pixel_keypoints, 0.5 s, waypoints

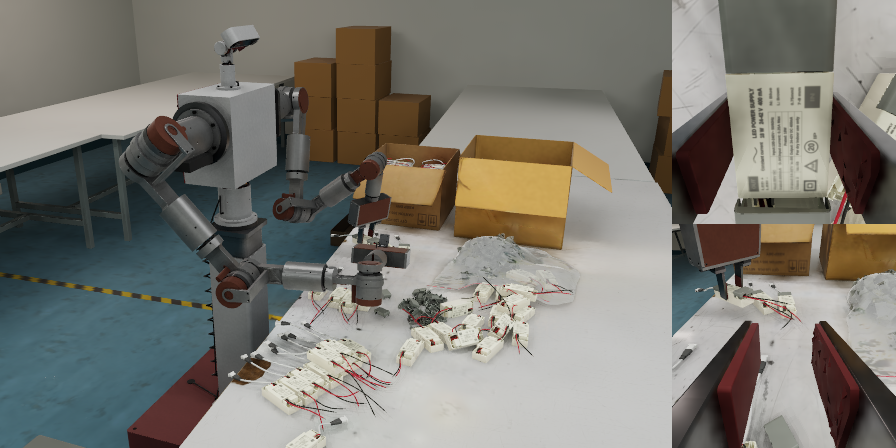R 151 76 1885, 22 -10 97, 97 10 -22, 24. L 102 52 2258, -12 88 47, 77 -22 60, 39. Camera 885, 0 -94 -34

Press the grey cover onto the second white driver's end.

R545514573547526567558527566 L553478459554524455549524471
